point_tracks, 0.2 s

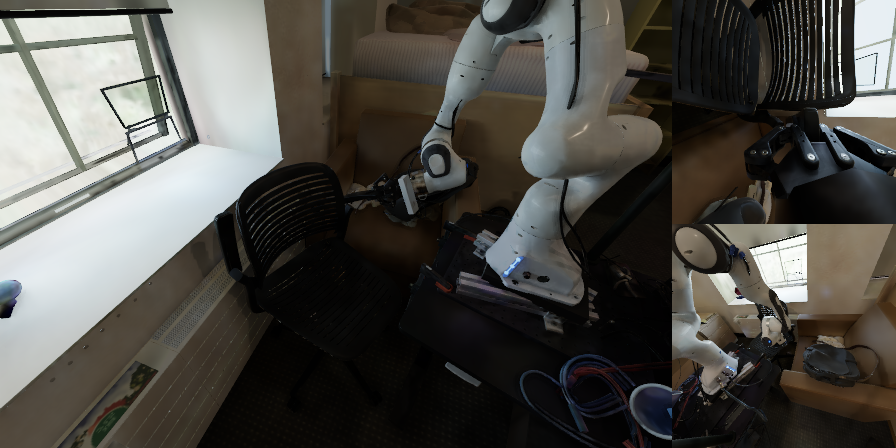R 131 -112 1048, -86 19 47, -36 -88 -31, 25. Camera 620, 2 -77 -64
0: (399.7, 187.6, 0.992)
1: (371.6, 200.6, 1.055)
2: (367.9, 190.1, 1.041)

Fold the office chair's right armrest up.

0: (393.5, 177.8, 0.971)
1: (367.3, 191.6, 1.045)
2: (365.1, 187.0, 1.041)
